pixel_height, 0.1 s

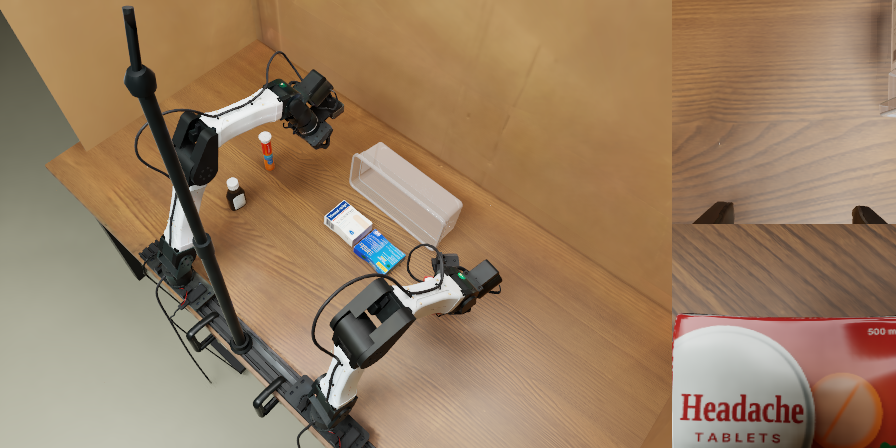R 241 1217 565, -3 89 46, 100 2 3, 65. L -44 1132 975, 29 91 28, 70 0 -71, 39. Camera 1302, 0 85 53, 100 0 0

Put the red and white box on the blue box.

R418269095502465499495 L320140170500500500501
